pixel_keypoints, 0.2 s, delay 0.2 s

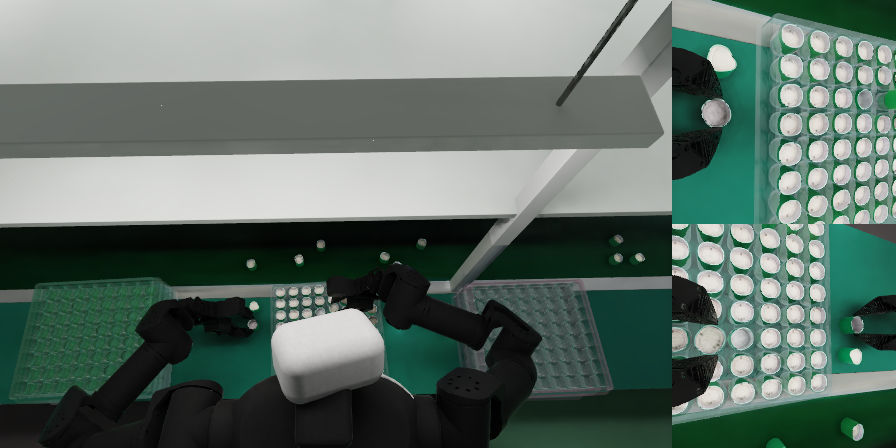R -5 250 1264, -50 39 77, -6 -91 42, 30. L -257 304 1284, 50 33 80, 7 91 -42, 30. Camera 1334, 0 -41 -91

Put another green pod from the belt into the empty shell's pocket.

R519611503498635505497617501 L388640501416665499416634503
